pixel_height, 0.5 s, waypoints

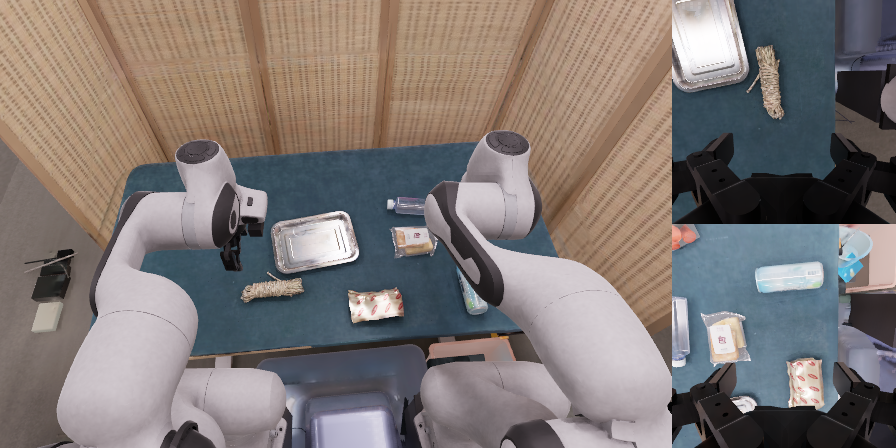R 272 828 492, -1 100 4, 0 4 -100, 85. L -229 829 463, 1 100 -1, 1 -1 -100, 85. Camera 1130, -1 84 54, 100 1 0

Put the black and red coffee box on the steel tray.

R486206211496560500500
